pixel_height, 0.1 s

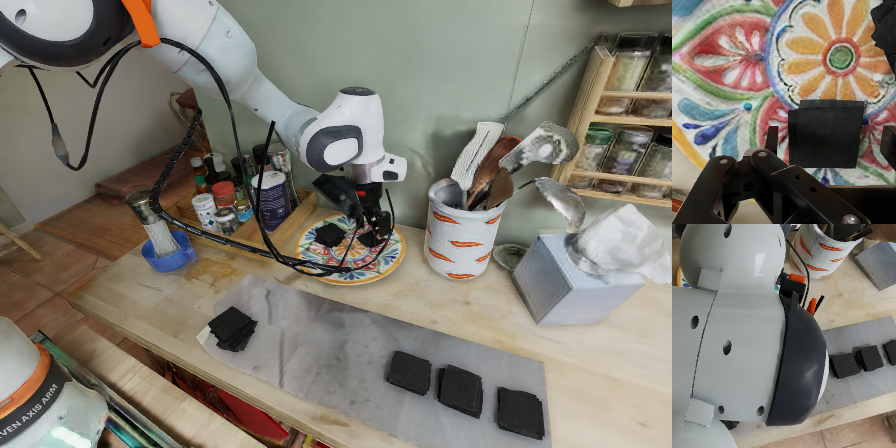R 45 499 639, 4 100 3, -50 -1 87, 76. Camera 524, -4 58 81, 100 7 0

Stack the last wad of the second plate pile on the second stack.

R370236021499499498499
